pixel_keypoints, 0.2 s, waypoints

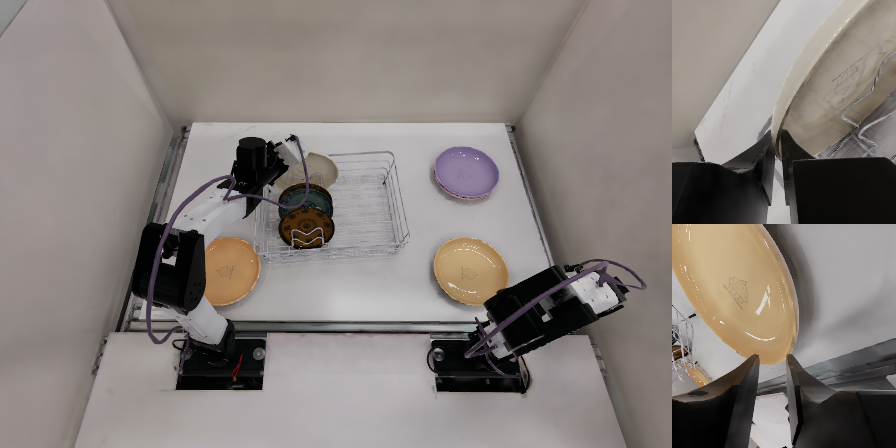R 421 175 905, -29 -4 96, 45 87 18, 23. L -160 -172 984, 31 -52 80, 63 74 23, 4. Camera 940, 0 -50 -87

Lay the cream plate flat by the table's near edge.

R719620460671589464680616465 L419430498443406496439398498
